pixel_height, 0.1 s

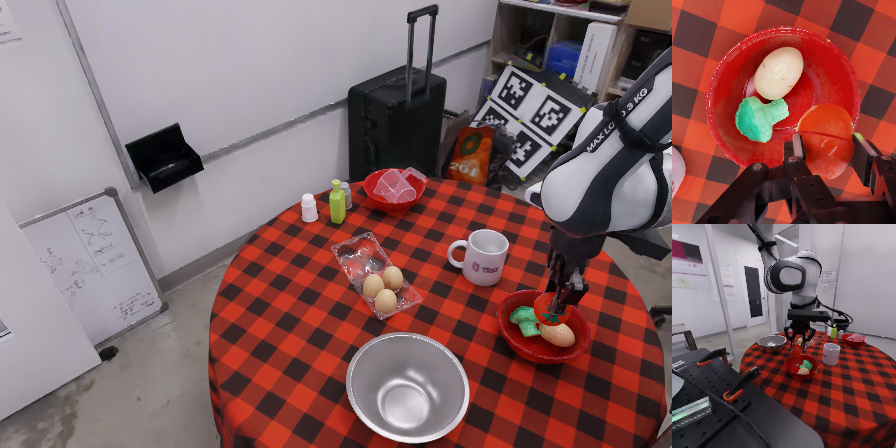R 349 610 522, -4 100 -9, -17 -9 -98, 39. Camera 750, -3 63 77, 100 4 0

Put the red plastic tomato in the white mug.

R559303143499501497461
